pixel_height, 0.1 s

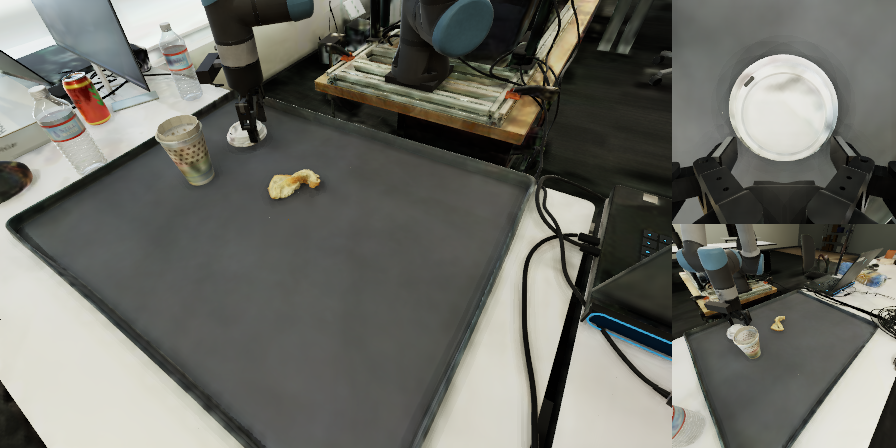R -208 416 704, 1 100 0, 3 0 100, 80. Camera 454, -5 73 68, 100 7 0

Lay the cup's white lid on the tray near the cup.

R259131032500500500492
